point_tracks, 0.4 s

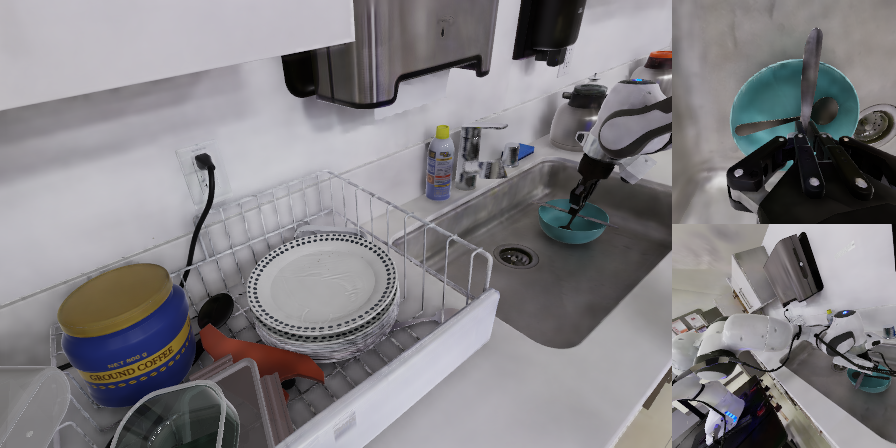R 657 -38 1024, -2 81 59, -76 37 -53, 11. Camera 519, -9 -84 -54
0: (593.4, 171.4, 0.954)
1: (577.2, 208.3, 1.033)
2: (572.4, 212.2, 1.016)

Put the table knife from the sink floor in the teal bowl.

0: (593.9, 171.4, 0.961)
1: (576.5, 208.5, 1.038)
2: (573.4, 211.0, 1.027)
